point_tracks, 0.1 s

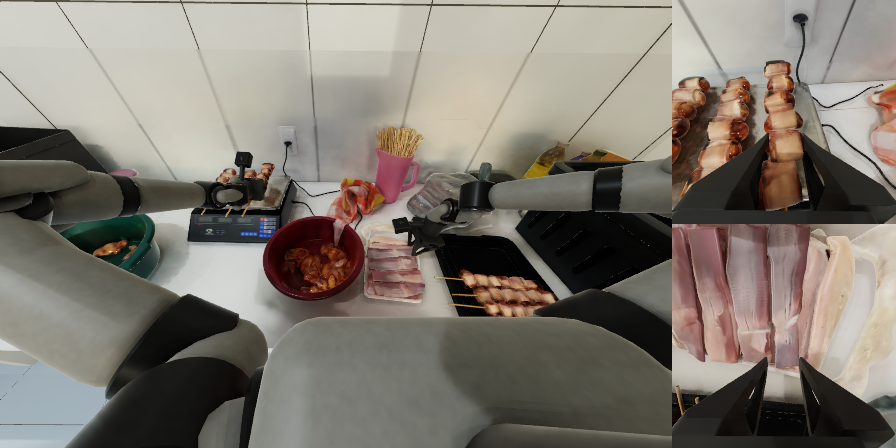R 248 79 606, -22 70 68, -2 -70 71, 38. L -271 -131 667, 8 -27 96, 99 8 -6, 37. Base. Camera 539, 1 -70 -71
0: (434.3, 222.3, 0.525)
1: (415.8, 256.0, 0.586)
2: (410.2, 241.7, 0.627)
10: (240.3, 190.4, 0.552)
11: (267.4, 187.7, 0.665)
12: (251.9, 186.5, 0.669)
base: (0.000, 0.000, 0.000)

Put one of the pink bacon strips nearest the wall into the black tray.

0: (434.0, 221.6, 0.526)
1: (415.5, 255.0, 0.588)
2: (410.0, 240.9, 0.629)
10: (241.2, 192.1, 0.557)
11: (267.4, 189.1, 0.670)
12: (253.4, 187.9, 0.673)
base: (0.000, 0.000, 0.001)
